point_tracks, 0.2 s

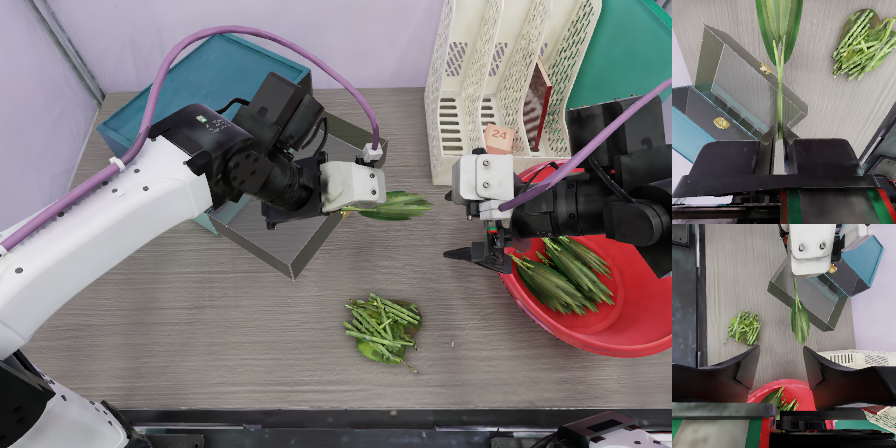R 145 1 524, -79 7 61, 6 -98 20, 71. L -50 -21 614, 40 19 90, 7 97 -23, 7. Camera 707, -2 -50 -86
0: (560.0, 216.6, 0.452)
1: (452.4, 260.9, 0.515)
2: (452.9, 189.7, 0.534)
10: (254.5, 188.2, 0.506)
11: (302.3, 218.7, 0.610)
12: (301.4, 201.2, 0.617)

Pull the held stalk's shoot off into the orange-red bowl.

0: (554.2, 214.7, 0.458)
1: (448.1, 256.6, 0.524)
2: (450.7, 185.7, 0.541)
10: (247.9, 189.4, 0.478)
11: (302.4, 219.3, 0.581)
12: (303.1, 204.2, 0.585)
